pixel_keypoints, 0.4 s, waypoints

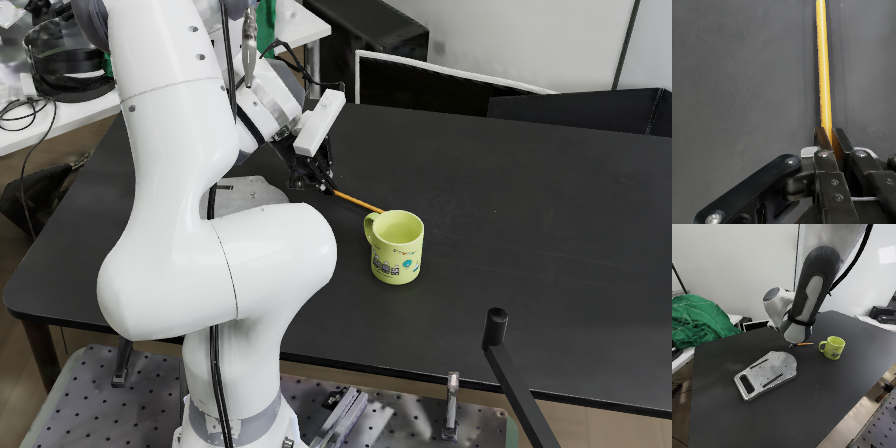R -13 -67 1571, 49 63 60, -43 78 -47, 7. Camera 1045, 0 -74 -68

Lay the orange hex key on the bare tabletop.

R459381500499429505485467495
